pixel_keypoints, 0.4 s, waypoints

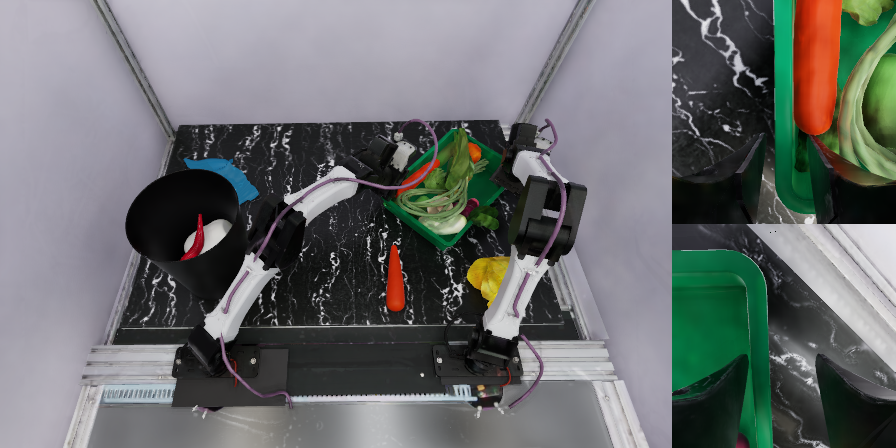R 502 -100 1085, 48 10 87, 69 57 -44, 55. L 154 -101 1090, 53 -4 85, 70 59 -41, 35. Camera 936, -2 -52 -86

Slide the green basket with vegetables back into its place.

R673422479662420483687446484 L534437481563444478546426481
